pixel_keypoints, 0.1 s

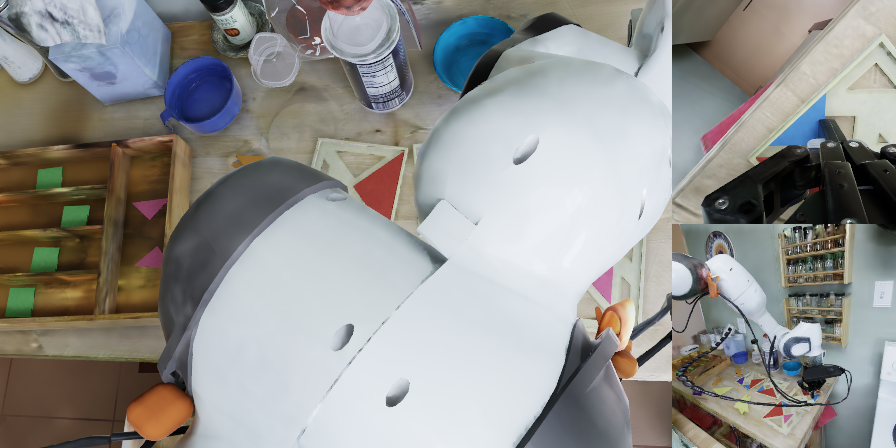R 366 -81 838, 22 30 93, -75 66 -3, 0. Camera 856, -23 -29 -93

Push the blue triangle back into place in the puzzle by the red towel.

R812347500799402500787418500
